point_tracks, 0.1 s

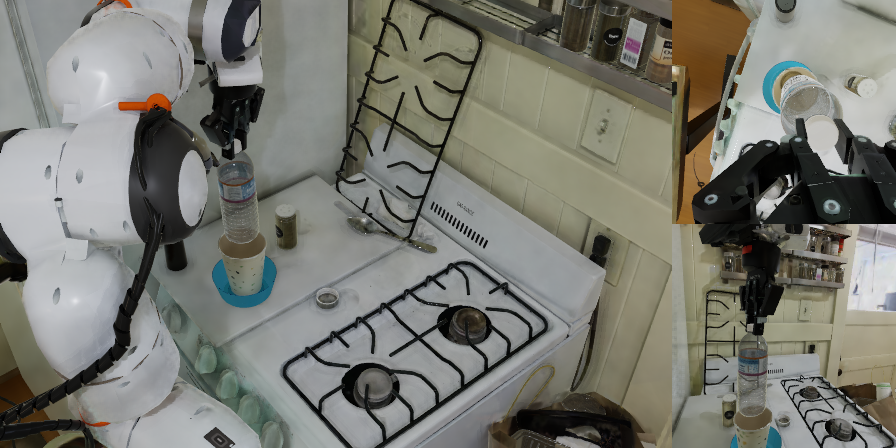R -167 -126 1271, -8 73 68, 52 -55 65, 27. Camera 1084, 0 -76 -65
0: (233.1, 85.1, 1.190)
1: (225.4, 154.5, 1.256)
2: (242.9, 140.3, 1.287)

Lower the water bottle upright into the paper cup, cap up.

0: (232.5, 103.0, 1.205)
1: (227.3, 168.8, 1.275)
2: (240.0, 158.2, 1.298)
